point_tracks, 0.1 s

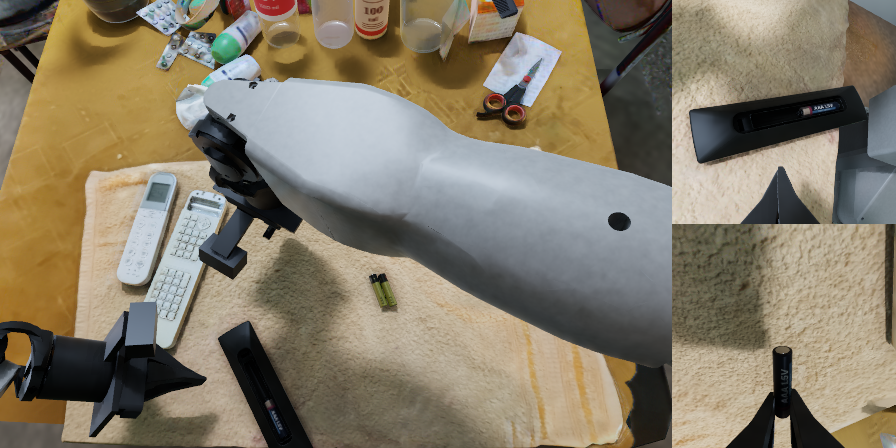R -70 -15 577, 2 30 95, -87 -47 17, 10. L -156 172 505, 79 28 55, 18 75 -64, 0. Camera 584, -5 -36 -93
0: (263.8, 172.9, 0.462)
1: (290.5, 217.5, 0.574)
2: (270.5, 206.5, 0.579)
10: (73.3, 368.5, 0.439)
11: (193.6, 389.4, 0.499)
12: (193.9, 371.8, 0.511)

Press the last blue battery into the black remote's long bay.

0: (276.9, 197.4, 0.446)
1: (297.6, 227.7, 0.562)
2: (277.5, 222.8, 0.563)
10: (73.3, 368.5, 0.439)
11: (193.5, 389.4, 0.499)
12: (193.8, 371.8, 0.511)
